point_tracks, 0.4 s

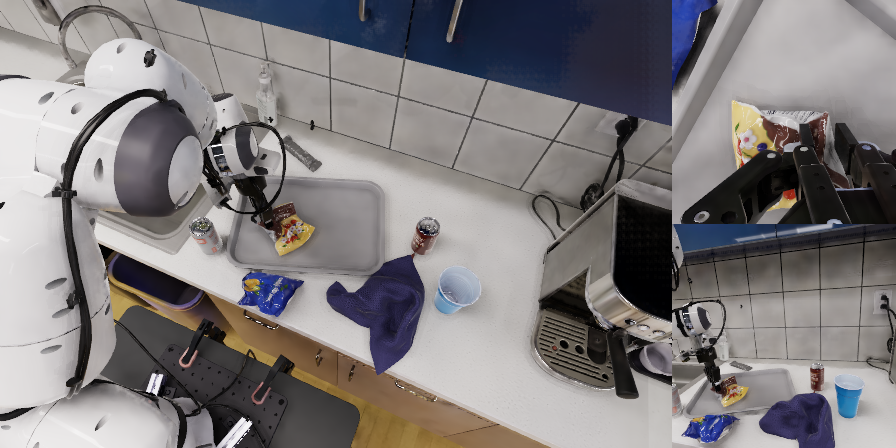R -183 -7 987, 17 72 67, -51 -51 69, 22. Camera 1003, 0 -54 -84
0: (252.0, 185.2, 0.907)
1: (269.7, 225.4, 0.973)
2: (263.6, 217.3, 1.002)

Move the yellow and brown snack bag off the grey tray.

0: (284.6, 150.4, 0.884)
1: (302.5, 192.9, 0.952)
2: (293.8, 186.5, 0.979)
